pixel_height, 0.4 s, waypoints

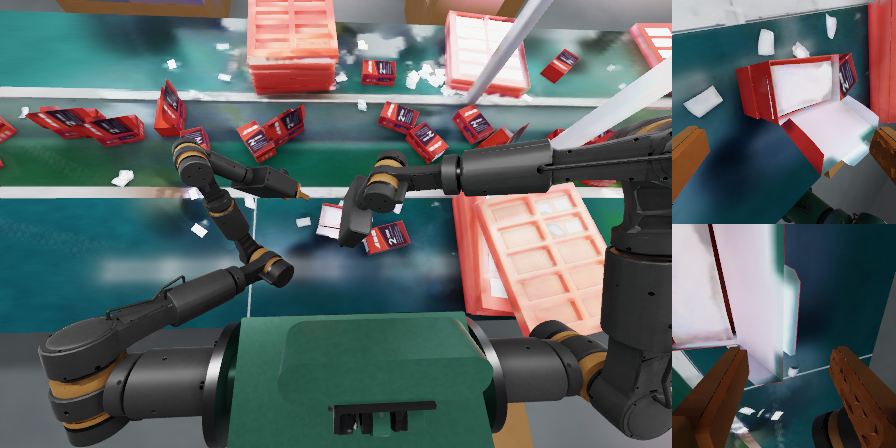R 45 635 186, -24 96 -14, -14 -18 -97, 35. L -84 638 282, 64 77 2, 75 -61 -26, 72. Camera 857, 4 95 31, 100 -5 0

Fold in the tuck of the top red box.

R342234195500501500499 L295197219500500500500
